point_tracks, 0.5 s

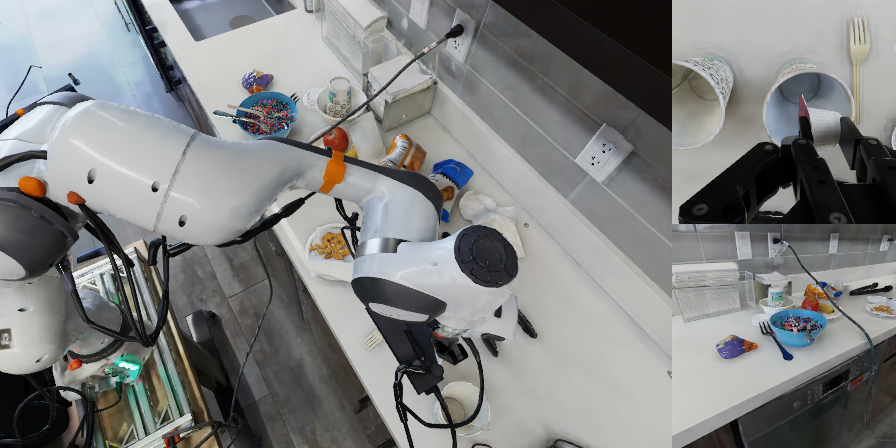R 161 198 706, 2 49 87, -48 -76 44, 26. Camera 880, 0 -51 -86
0: (440.9, 316.1, 0.601)
1: (434.5, 347.3, 0.696)
2: (419.3, 324.3, 0.716)

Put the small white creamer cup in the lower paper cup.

0: (446.6, 315.1, 0.602)
1: (435.3, 343.3, 0.699)
2: (425.4, 328.4, 0.712)
